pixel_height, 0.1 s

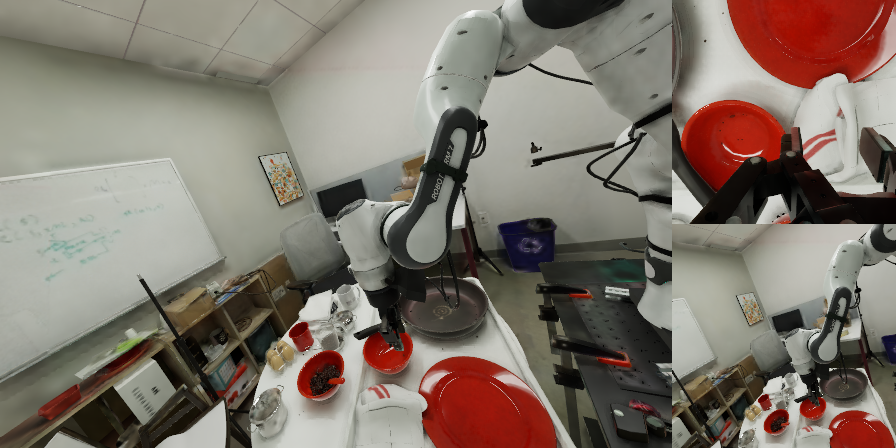R 10 412 437, 2 100 2, -37 3 -93, 48. Camera 625, -8 21 97, 94 35 0

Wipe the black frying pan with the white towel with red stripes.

R389354188499497502501
